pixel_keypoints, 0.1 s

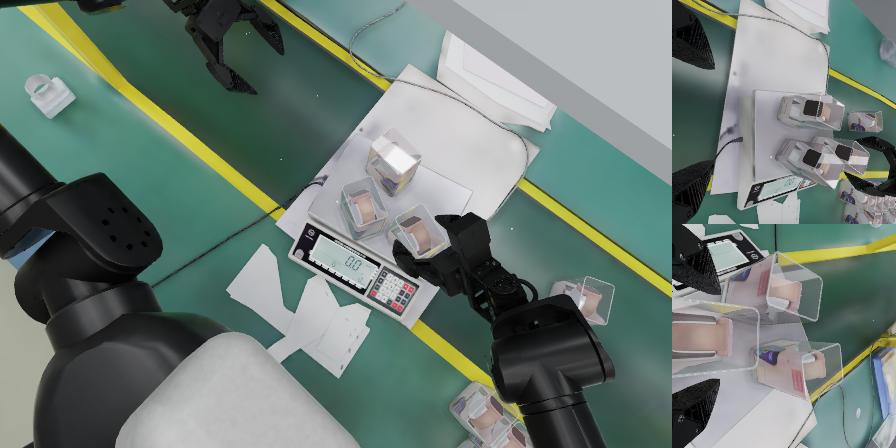R 149 9 812, -36 -44 82, 86 -50 12, 83. L -119 -274 801, 62 49 61, -49 85 -19, 89. Camera 1008, 0 -22 -98

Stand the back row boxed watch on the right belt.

R616555500565520503592495497 L386206500422313501450248499
